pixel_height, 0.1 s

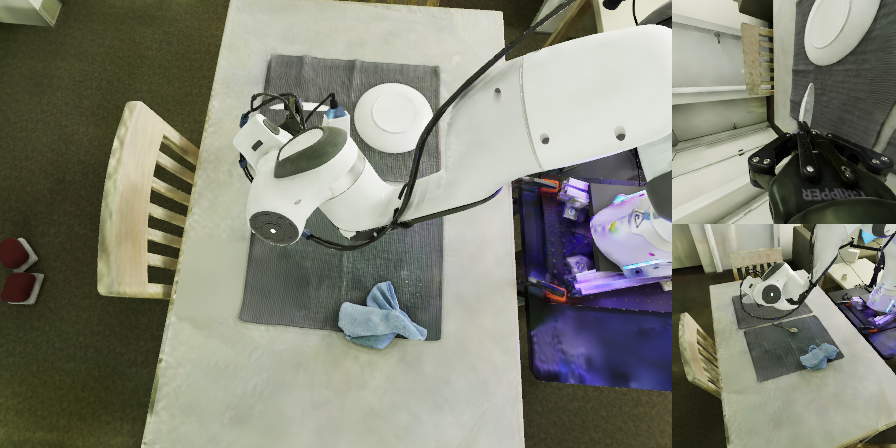R -76 664 424, 2 52 86, -3 86 -52, 4. Camera 838, 0 96 28, 100 0 0

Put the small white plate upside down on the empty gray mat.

R300105130531495497496
